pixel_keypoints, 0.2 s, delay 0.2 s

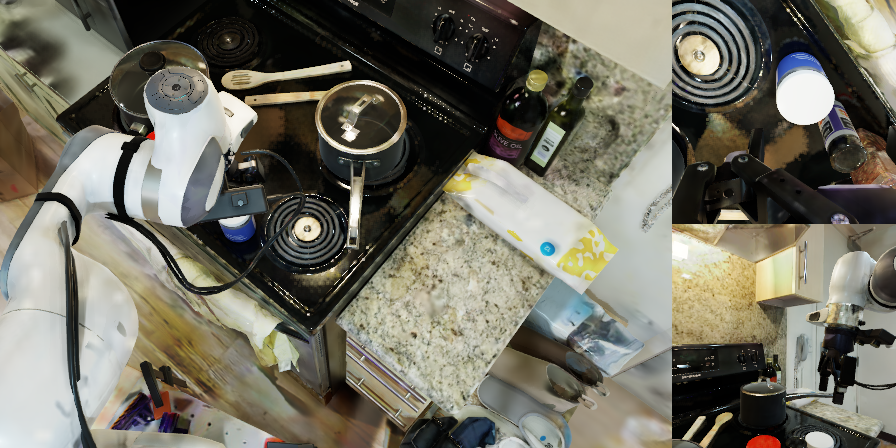R -193 -54 964, -4 29 96, -98 16 -9, 88. Camera 1003, -1 -45 -89

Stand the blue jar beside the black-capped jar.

R376411479420448480359462482
